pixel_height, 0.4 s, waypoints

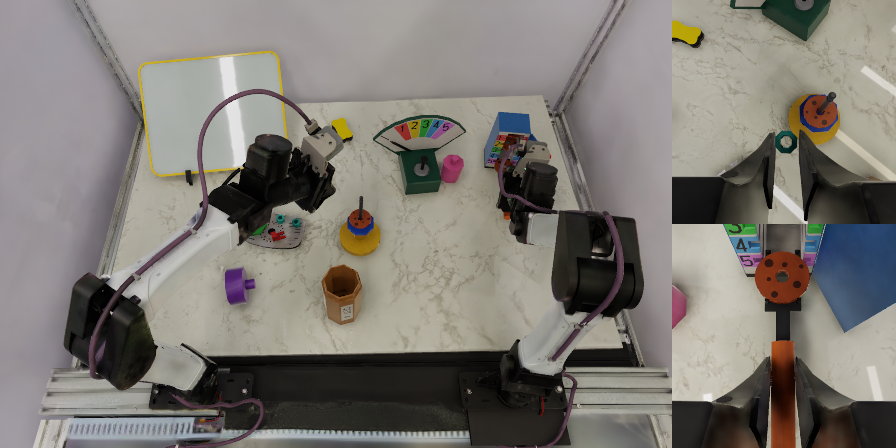R 376 916 605, 11 51 85, 99 1 -14, 18. L -39 743 511, 64 48 60, 67 3 -74, 17. Camera 963, -3 87 50, 100 3 0

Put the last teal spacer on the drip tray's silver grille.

R508191045499500500482 L293219099505517499483
